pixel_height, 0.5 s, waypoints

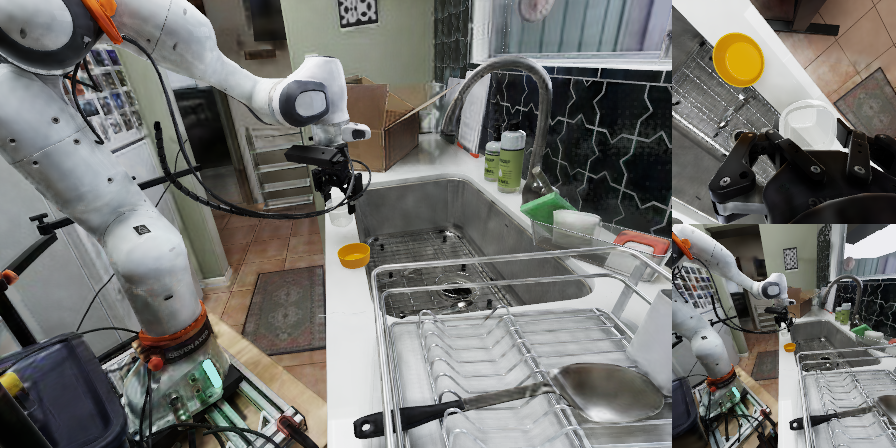R -34 343 790, -1 100 0, -75 -1 66, 73. Camera 676, -6 44 90, 99 13 0

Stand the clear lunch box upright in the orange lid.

R347224334501497504468
